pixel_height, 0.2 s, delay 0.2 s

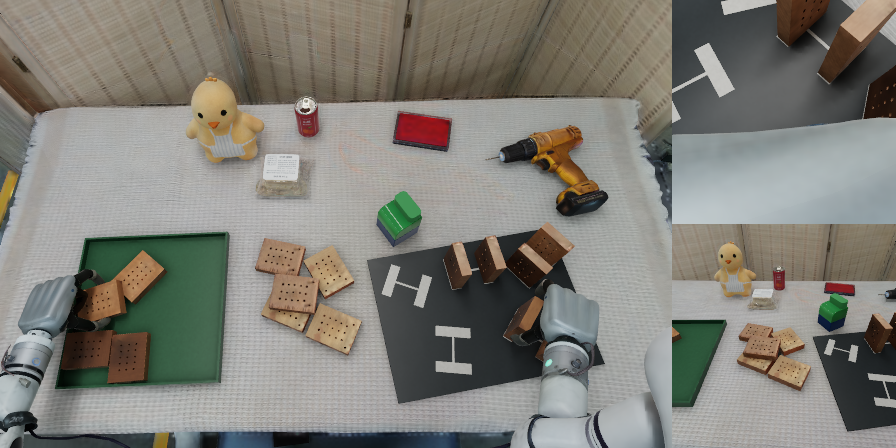R 325 822 186, -40 86 30, 58 -1 82, 88, tips -23 75 142, -27 150 150, -37 81 95, -41 87 70, -53 92 57. L -474 867 231, 49 83 25, -26 -13 96, 64, tips 0 83 134, 14 139 149, 23 82 97, 37 84 82, 59 86 88. Camera 902, -2 91 41, 100 2 0

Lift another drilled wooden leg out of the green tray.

R531317080500500500509t500499501i500501500 L102301036500500499455
